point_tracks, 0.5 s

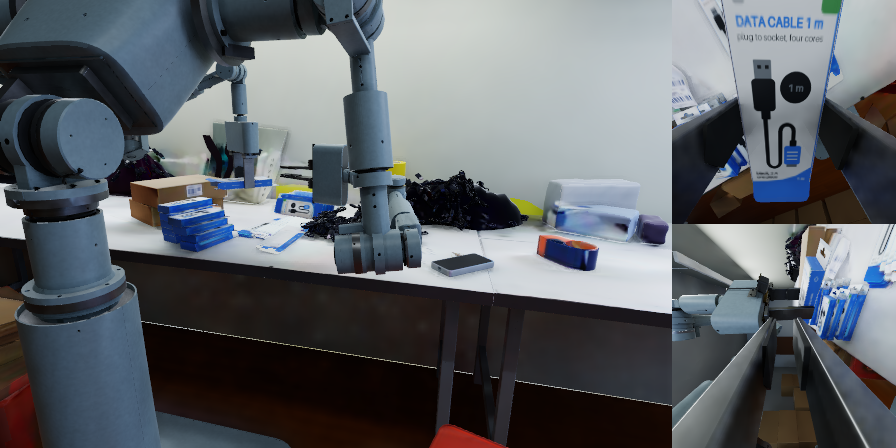R -135 -145 1101, -91 -12 39, -2 96 27, 16. L -270 -124 1188, 0 96 27, 58 22 -79, 62. Camera 382, 0 -96 -26
0: (326.3, 174.5, 1.055)
1: (286.5, 164.7, 1.096)
2: (286.7, 177.6, 1.106)
10: (241.9, 140.8, 1.155)
11: (250.2, 184.1, 1.156)
12: (239.2, 180.2, 1.220)

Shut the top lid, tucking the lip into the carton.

0: (325.4, 171.8, 1.043)
1: (285.8, 162.1, 1.087)
2: (286.1, 175.3, 1.096)
10: (242.3, 141.1, 1.154)
11: (253.5, 183.5, 1.170)
12: (236.2, 181.4, 1.204)
